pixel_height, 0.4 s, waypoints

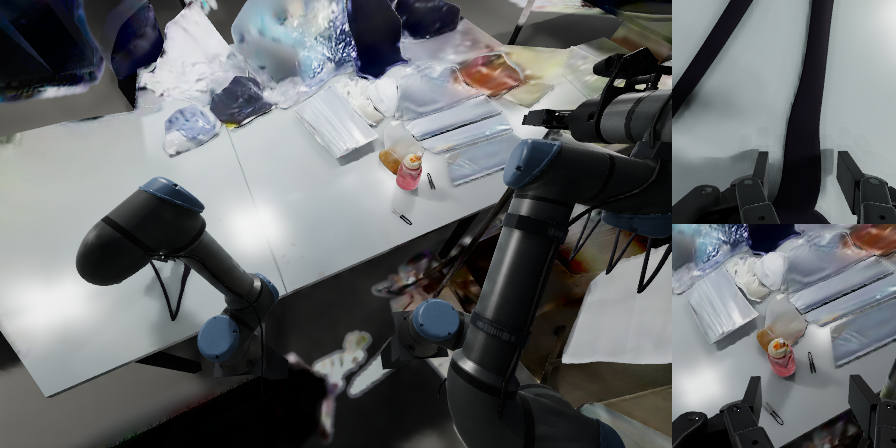R 429 421 509, -8 64 76, 99 14 -1, 60. L -670 1066 516, 0 100 0, 20 0 98, 48. Camera 1086, -1 85 52, 100 1 0

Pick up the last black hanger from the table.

R541122665500500500499 L176254015500500500460
